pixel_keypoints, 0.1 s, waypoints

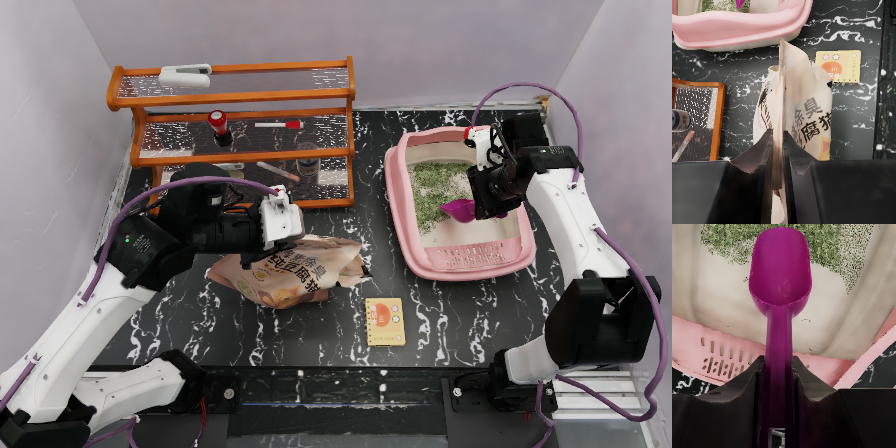R 296 -28 908, -16 12 98, 92 -35 19, 20. L -72 28 729, 83 3 56, 14 95 -27, 6. Camera 934, -1 -51 -86

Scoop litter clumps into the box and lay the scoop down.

R671435486642477484651473480 L382524496456536495455517493
